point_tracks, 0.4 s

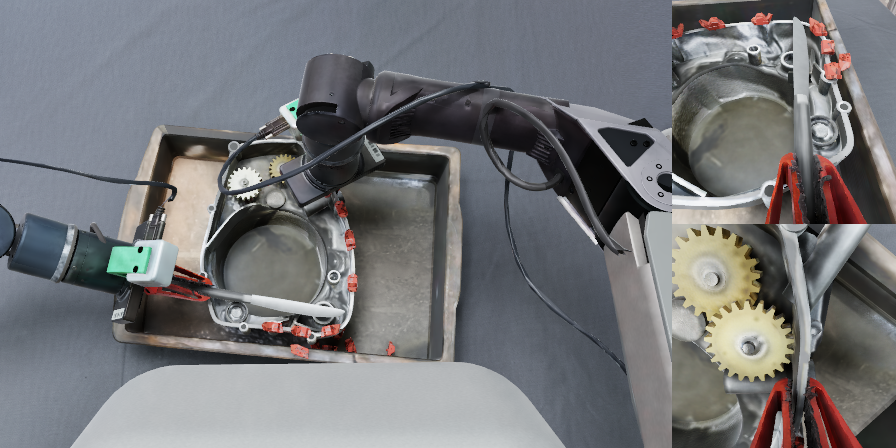R -4 -39 849, -2 30 95, 87 -47 16, 5. L -153 73 795, 84 29 46, -17 94 -28, 12. Camera 885, 4 -33 -94
0: (334.8, 151.9, 0.735)
1: (323.7, 196.3, 0.847)
2: (341.9, 186.7, 0.852)
10: (92.5, 260.7, 0.740)
11: (196.1, 303.3, 0.790)
12: (202.6, 275.8, 0.799)

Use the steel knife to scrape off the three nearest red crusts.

0: (334.9, 152.2, 0.735)
1: (325.7, 195.5, 0.848)
2: (340.2, 187.9, 0.851)
10: (86.2, 283.5, 0.733)
11: (192.5, 319.1, 0.786)
12: (196.5, 301.4, 0.791)
